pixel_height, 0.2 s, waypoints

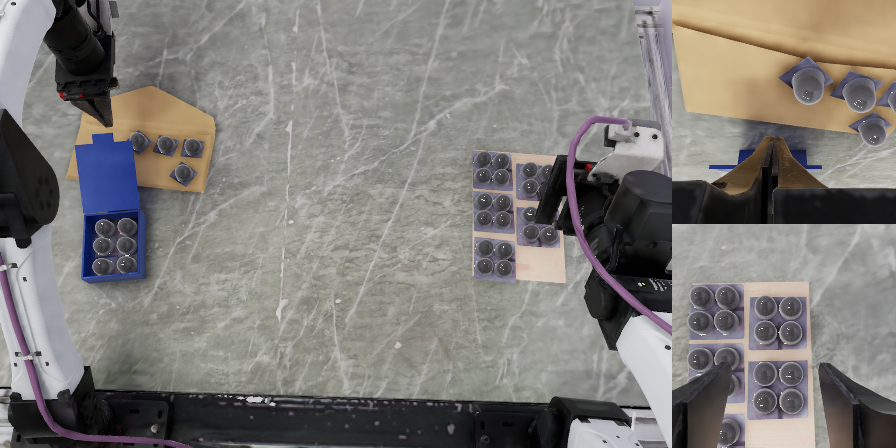R 324 708 298, 8 51 86, 100 0 -10, 59. L -330 748 429, -1 100 0, 99 1 11, 0. Camera 833, 1 94 33, 100 -1 0

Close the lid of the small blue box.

R570188124500500500499 L109129057492501499500
